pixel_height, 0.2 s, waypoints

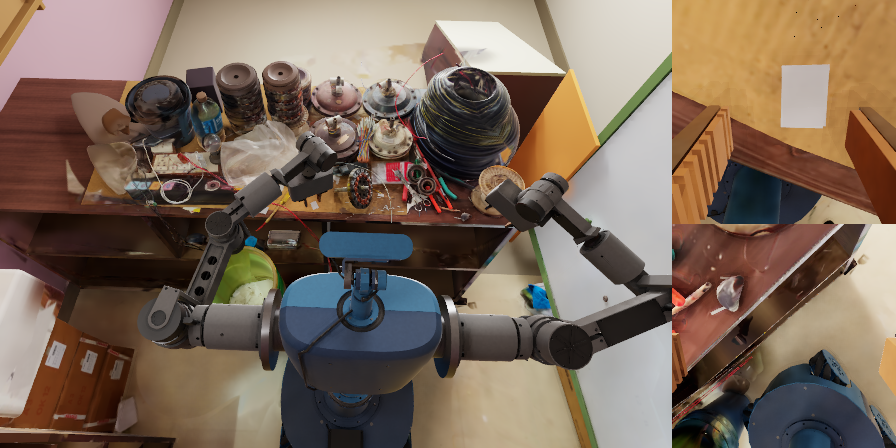R 472 988 558, 0 96 28, 71 20 -68, 68. L -76 1091 671, 0 100 0, 92 0 40, 39. Camera 1131, 0 88 47, 100 0 0

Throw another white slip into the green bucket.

R499216143500500500500 L312201040500500500498
